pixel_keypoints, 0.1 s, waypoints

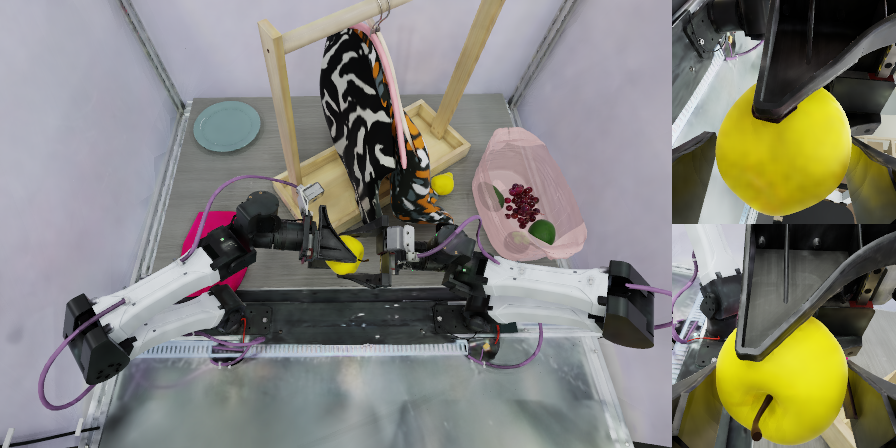R 17 62 702, -99 -6 -11, 3 -97 24, 76. L 18 68 706, 98 9 19, 21 -26 -94, 86. Camera 902, -1 -46 -89

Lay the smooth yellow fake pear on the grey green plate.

R566552500508568507509526494 L450542495516538488504553498
